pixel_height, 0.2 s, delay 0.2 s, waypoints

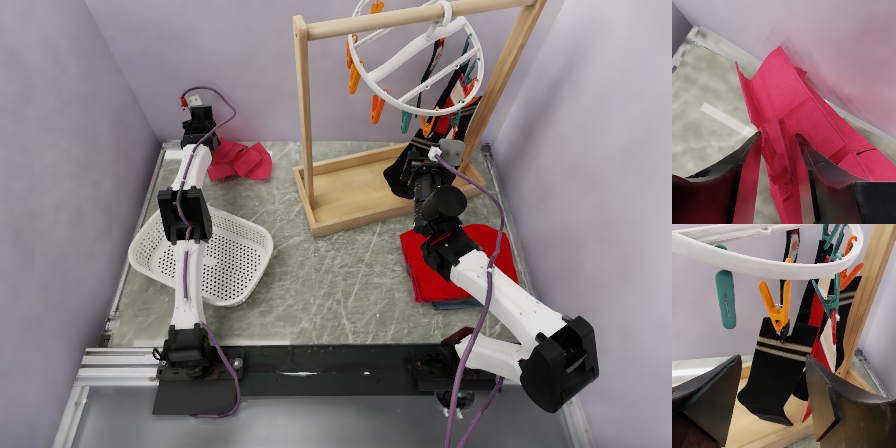R 211 589 546, 11 -19 98, 99 -2 -11, 52. L -415 897 863, -43 53 73, 86 1 50, 29. Camera 957, 2 85 52, 100 -2 0

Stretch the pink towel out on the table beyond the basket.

R427152367499500500501 L199143072499506499471
